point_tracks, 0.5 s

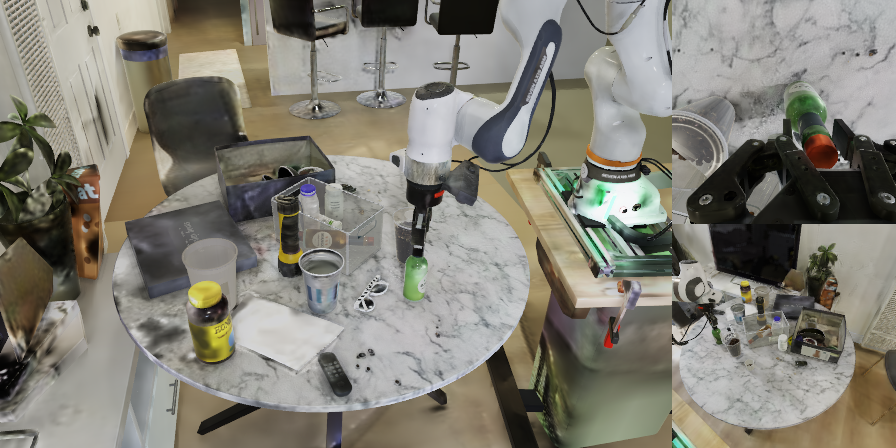R 180 46 1131, 1 84 54, -27 53 -81, 43. Camera 797, 0 -84 -54
0: (424.2, 196.9, 1.066)
1: (421.5, 237.1, 1.157)
2: (417.5, 253.5, 1.106)

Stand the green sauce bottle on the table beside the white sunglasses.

0: (426.5, 179.1, 1.044)
1: (424.4, 216.3, 1.153)
2: (417.5, 243.6, 1.065)
